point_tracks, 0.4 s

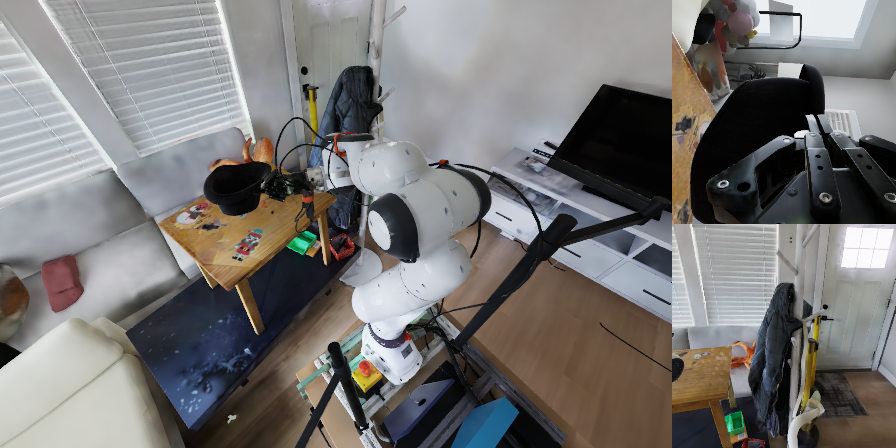R -259 -112 844, -98 17 -13, -1 -63 -78, 4. Camera 1330, 0 -68 -73
0: (293.7, 184.4, 0.859)
1: (258.2, 192.7, 0.853)
2: (256.4, 187.3, 0.834)

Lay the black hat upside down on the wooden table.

0: (282.1, 198.9, 0.850)
1: (247.3, 208.9, 0.851)
2: (245.1, 205.7, 0.834)
